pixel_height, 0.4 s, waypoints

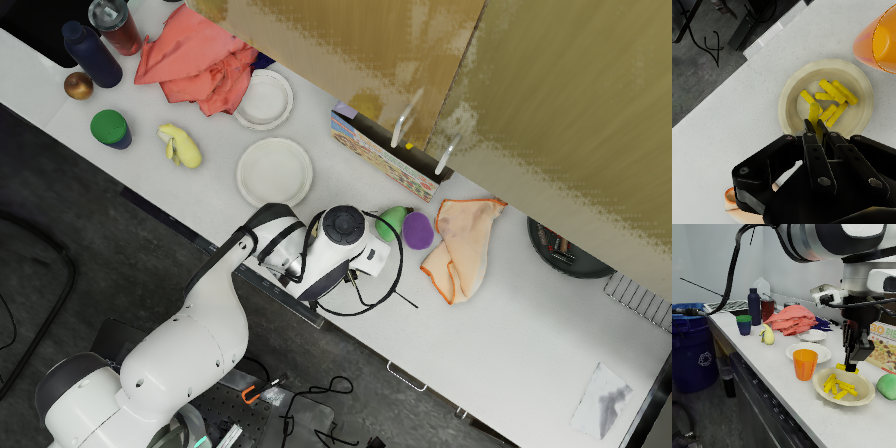R 10 1345 205, -1 100 0, -32 0 95, 9. Camera 1460, 0 98 20, 100 0 0

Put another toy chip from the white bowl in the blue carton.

R362210169524473460491
